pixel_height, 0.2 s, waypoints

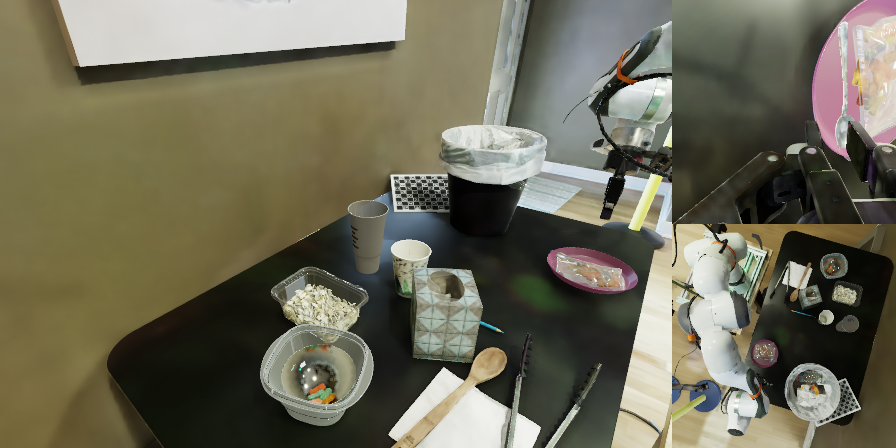R 692 443 860, -29 87 -40, -53 -49 -69, 24. Camera 553, -1 46 89, 100 3 0

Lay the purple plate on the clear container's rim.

R598244040500500500499
